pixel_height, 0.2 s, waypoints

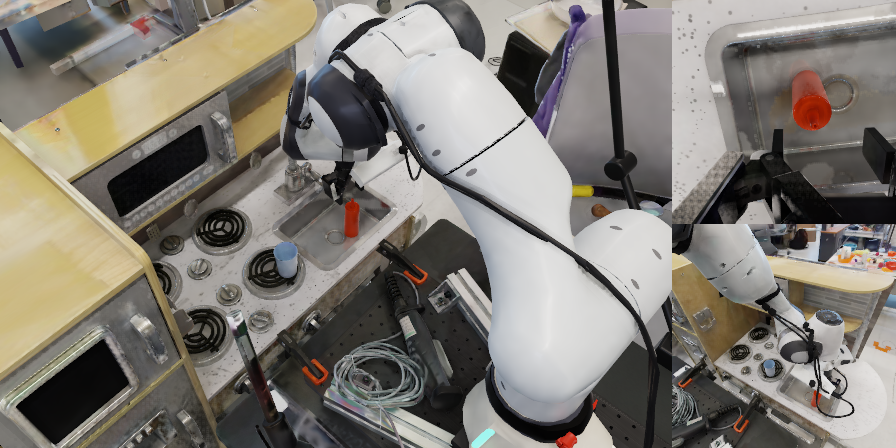R 31 1013 910, 0 100 2, -75 1 -66, 60. Camera 1077, 0 78 63, 100 0 0

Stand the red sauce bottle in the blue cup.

R350194062498498500501
